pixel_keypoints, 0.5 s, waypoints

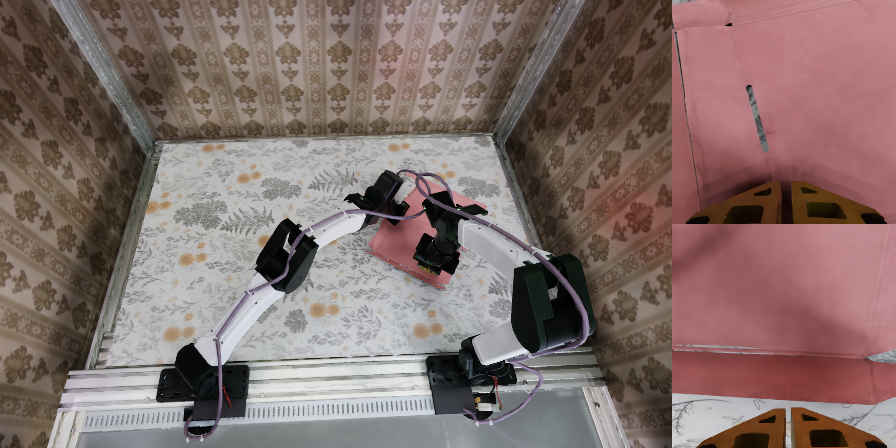R 233 111 957, -9 48 87, 87 47 -17, 0. L 190 -57 1113, 54 -9 84, 69 61 -39, 0. Camera 935, 1 -52 -86

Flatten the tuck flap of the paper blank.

R600543525584570521590575521 L541471509559471512554467511
